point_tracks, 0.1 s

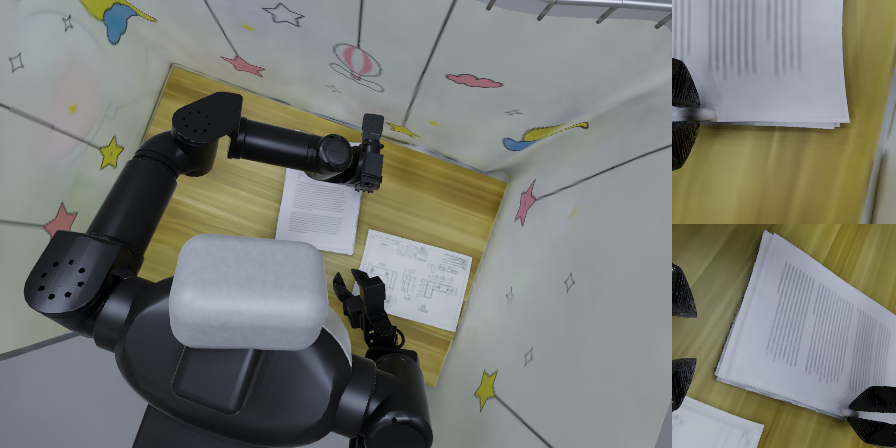R 27 128 1038, -29 -49 82, 95 -22 20, 32. L 65 -105 1096, 0 7 100, 99 15 -1, 9. Camera 1125, 0 -7 -100
0: (362.3, 304.6, 0.939)
1: (336.7, 276.5, 1.033)
2: (355.9, 271.5, 1.043)
10: (363.3, 177.3, 0.976)
11: (365.4, 186.1, 1.096)
12: (354.9, 184.6, 1.096)

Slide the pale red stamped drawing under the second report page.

0: (359.4, 310.3, 0.939)
1: (335.8, 279.0, 1.031)
2: (355.4, 276.9, 1.044)
10: (363.7, 177.7, 0.980)
11: (370.5, 187.1, 1.099)
12: (350.6, 184.2, 1.100)
